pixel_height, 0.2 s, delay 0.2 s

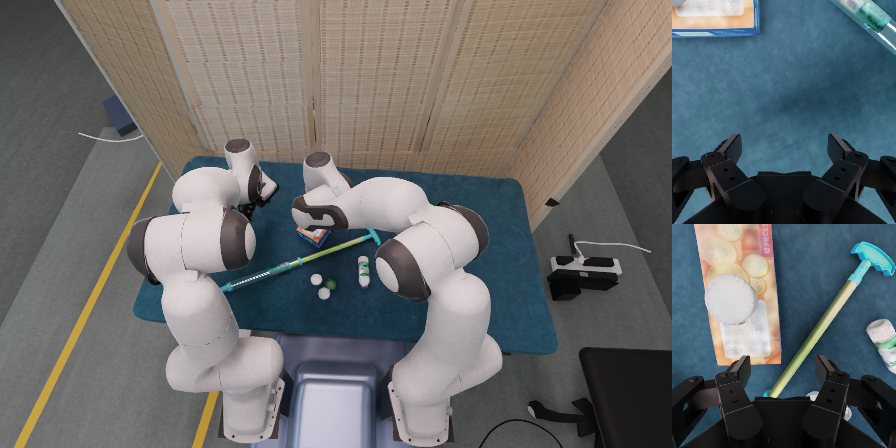R -46 1072 649, 1 100 -1, 82 -2 -57, 63. L -272 1080 711, 0 100 0, -54 0 -84, 85. Camera 1208, 0 86 52, 100 0 0

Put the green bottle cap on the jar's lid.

R328258088501526501501 L259210128500500500499
